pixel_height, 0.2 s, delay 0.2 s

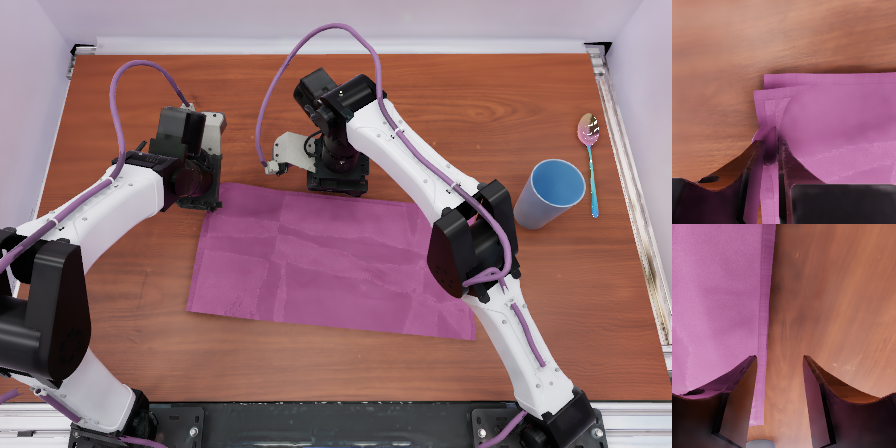R 30 802 413, -10 99 3, 0 -3 100, 36. L -224 806 383, 6 89 45, 99 -1 -11, 9. Camera 851, 0 92 38, 100 0 0

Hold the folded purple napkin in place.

R353183048500500500501 L206206022496490502491
